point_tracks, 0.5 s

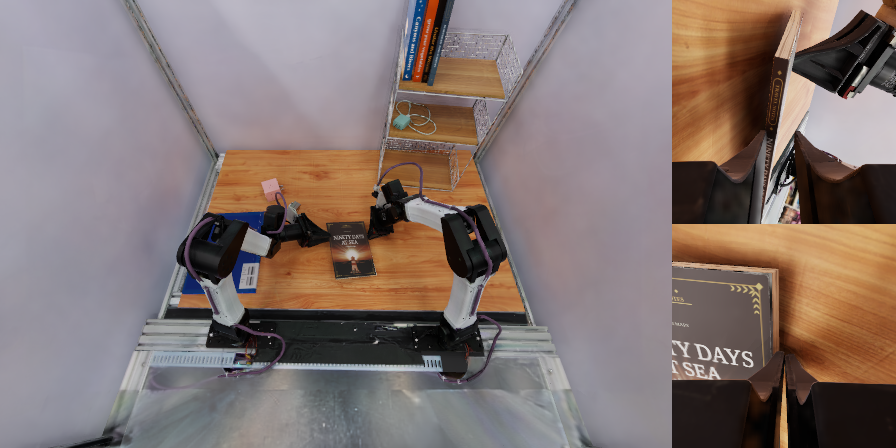R 123 41 960, -47 26 85, 88 9 46, 0. L -36 41 918, 85 -12 51, 33 -63 -71, 16. Camera 864, -1 -51 -86
0: (391.3, 227.0, 0.859)
1: (367.8, 235.1, 0.956)
2: (372.3, 235.5, 0.965)
10: (293.2, 241.4, 0.857)
11: (327.3, 232.8, 0.905)
12: (324.1, 239.0, 0.930)

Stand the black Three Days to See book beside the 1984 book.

0: (389.1, 229.2, 0.859)
1: (364.6, 238.4, 0.951)
2: (369.1, 238.8, 0.961)
10: (303.7, 231.0, 0.828)
11: (341.0, 222.9, 0.849)
12: (338.9, 228.8, 0.878)
